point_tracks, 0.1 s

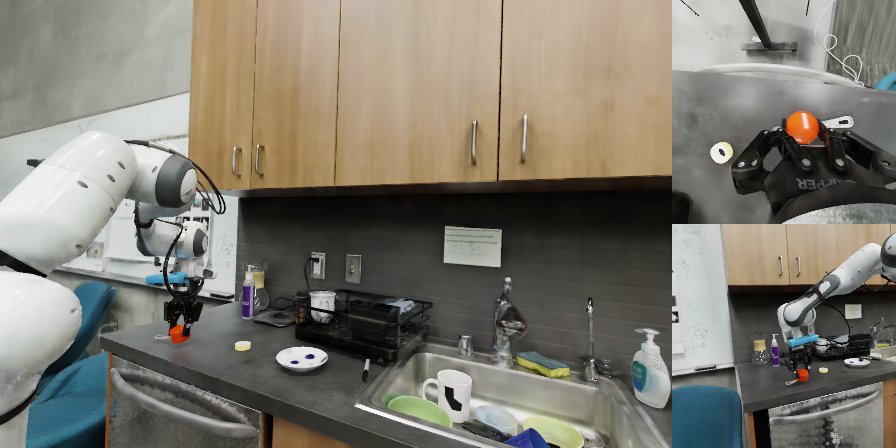R -478 332 988, -3 96 -28, -92 9 38, 50. Camera 505, 3 -100 1
0: (185.0, 293.0, 1.021)
1: (187.5, 333.8, 0.975)
2: (170.5, 332.8, 1.002)

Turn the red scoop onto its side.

0: (170.5, 292.8, 0.973)
1: (179.4, 332.8, 0.964)
2: (173.2, 332.6, 0.979)
